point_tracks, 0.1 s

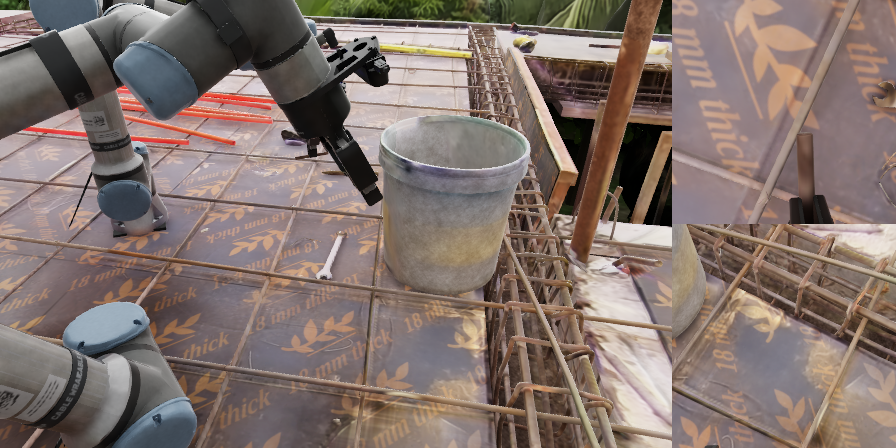R 38 -51 679, 45 67 59, 31 51 -80, 88. L -62 -189 1307, 6 84 53, 27 50 -82, 8. Camera 728, 0 -85 -52
0: (322.9, 116.9, 0.607)
1: (351.0, 170.2, 0.722)
2: (379.0, 205.6, 0.635)
10: (308.4, 107.7, 1.243)
11: (313.7, 154.0, 1.296)
12: (311.2, 150.0, 1.319)

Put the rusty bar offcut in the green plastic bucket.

0: (322.9, 116.8, 0.607)
1: (351.0, 170.1, 0.722)
2: (379.0, 205.6, 0.635)
10: (342.6, 83.2, 1.185)
11: (348.1, 132.0, 1.240)
12: (344.7, 129.5, 1.256)
